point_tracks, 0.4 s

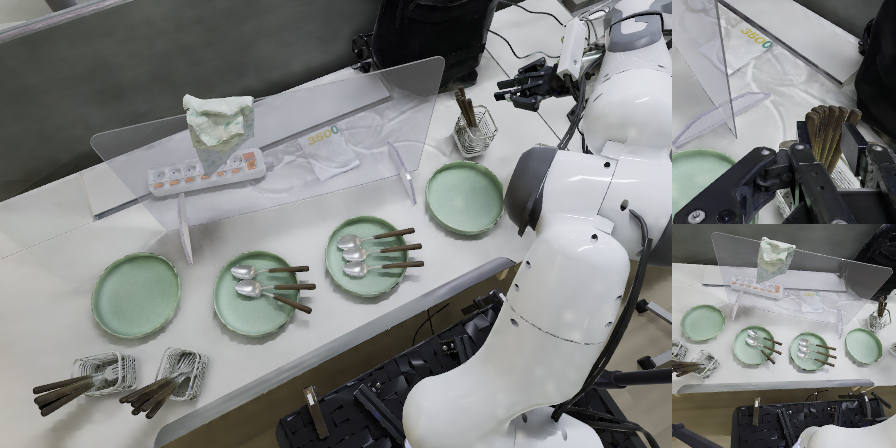R 382 -308 982, -76 -3 65, 33 -88 35, 30. Camera 1039, 0 -38 -92
0: (558.7, 80.5, 0.904)
1: (499.4, 99.1, 0.973)
2: (503.6, 82.3, 0.991)

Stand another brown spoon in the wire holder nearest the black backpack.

0: (552.7, 87.6, 0.872)
1: (498.7, 124.2, 0.938)
2: (494.5, 103.3, 0.959)
